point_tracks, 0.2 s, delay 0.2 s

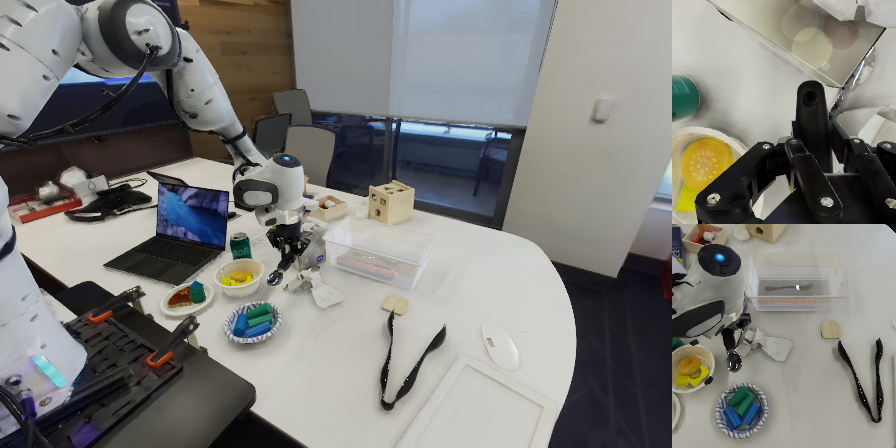R -148 103 1026, -8 76 65, 94 27 -20, 31. Camera 642, -2 -89 -45
0: (288.1, 228.0, 0.949)
1: (281.3, 254.4, 1.031)
2: (296.3, 259.1, 1.021)

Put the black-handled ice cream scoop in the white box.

0: (283.9, 224.5, 0.932)
1: (280.9, 253.9, 1.008)
2: (286.8, 255.8, 1.005)
